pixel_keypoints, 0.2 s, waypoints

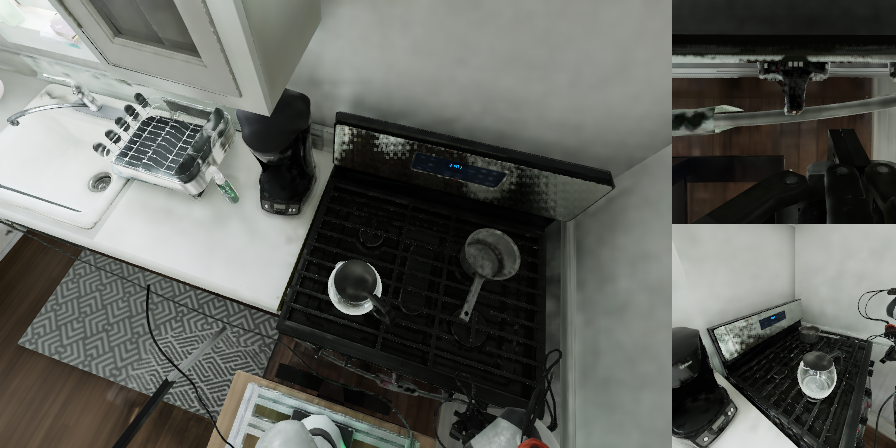R 339 508 732, 10 7 99, 96 27 -12, 2. Camera 902, -1 -40 -92

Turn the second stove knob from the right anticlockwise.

R649841505627789503633793504
